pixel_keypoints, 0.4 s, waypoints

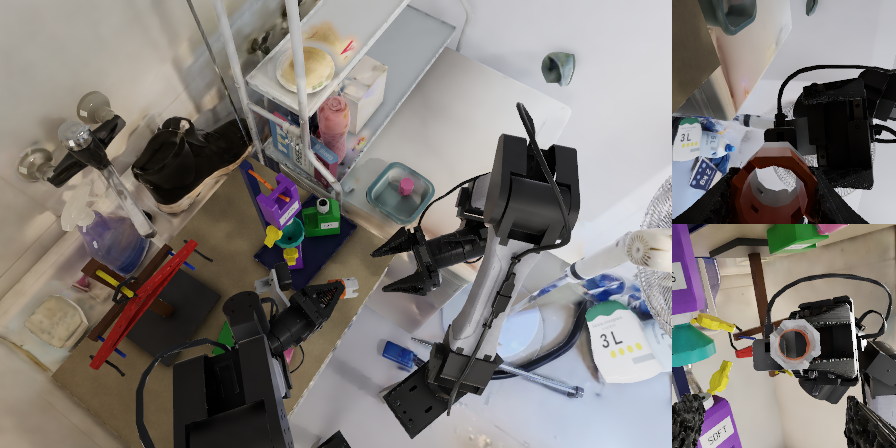R 86 84 794, -95 31 10, 21 82 -53, 70. L -1 121 786, 72 -47 52, 27 -49 -83, 32. Camera 987, 0 -39 -92

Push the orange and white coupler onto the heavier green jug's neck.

R591556491521552485535617466 L439666497493600501493608467
